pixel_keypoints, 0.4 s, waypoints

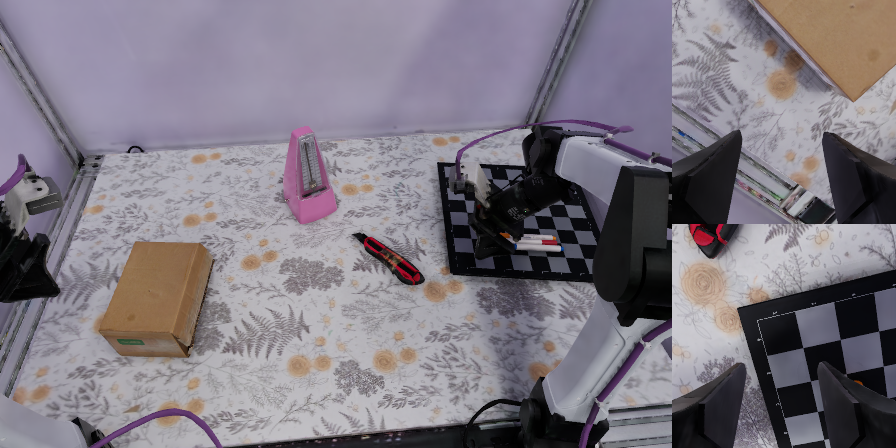R 267 32 799, -54 43 73, 28 -72 63, 55. L -433 73 639, 42 22 88, 69 55 -47, 59. Camera 717, -1 -64 -77

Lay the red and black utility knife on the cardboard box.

R605527504541538522568502510 L126555500221600498200548502
